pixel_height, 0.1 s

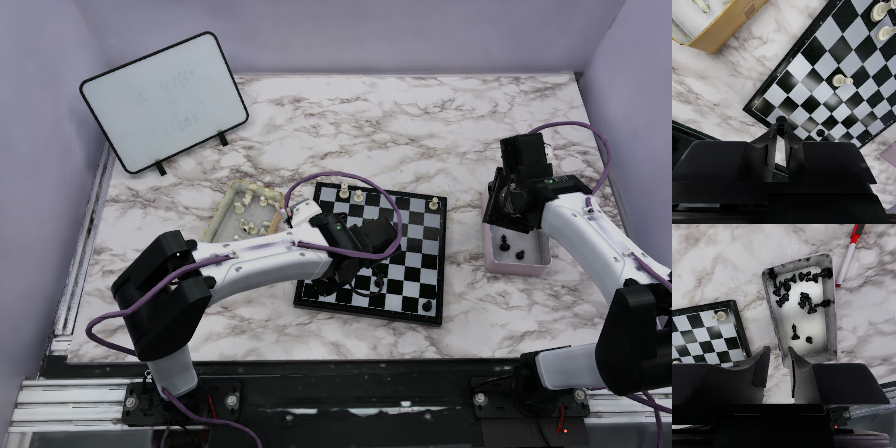R 318 851 482, 14 85 50, 96 1 -29, 31. L -12 878 372, -21 87 44, 82 -8 56, 12. Camera 953, 1 88 48, 100 -1 0

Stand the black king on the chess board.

R505219094492506501499 L327278073499500501488
